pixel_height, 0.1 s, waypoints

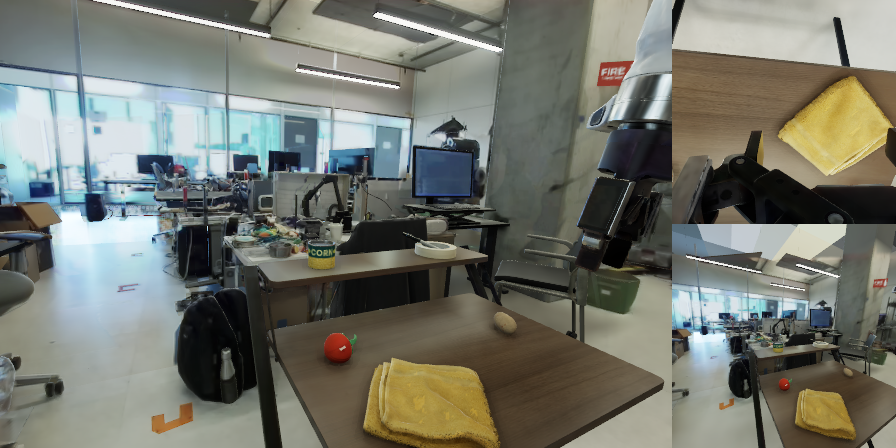R 331 112 390, -16 99 5, -82 -11 -56, 89. Camera 361, 1 17 98, 100 -4 0

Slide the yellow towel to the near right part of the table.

R528298199506506498500
